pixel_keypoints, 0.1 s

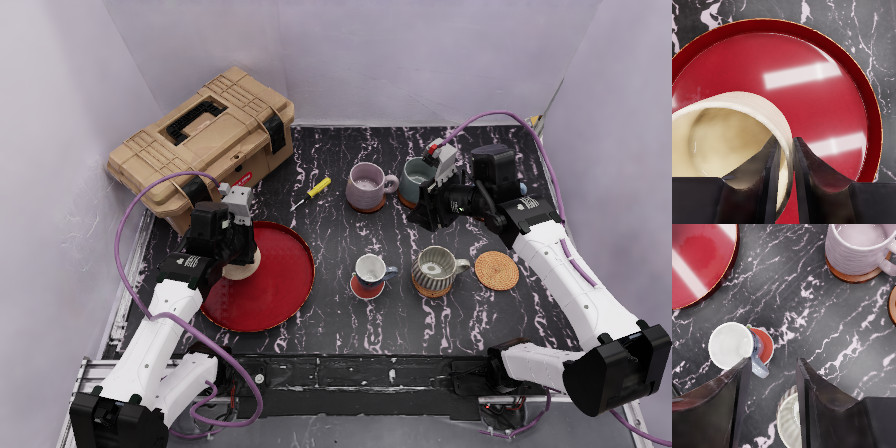R 166 -28 844, -69 -13 72, 66 -51 54, 35. L -190 47 909, 23 -27 94, 97 10 -21, 8. Camera 947, -2 -52 -86

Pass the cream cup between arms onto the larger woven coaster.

R599446515542480493549459498 L407522454451508445445502448
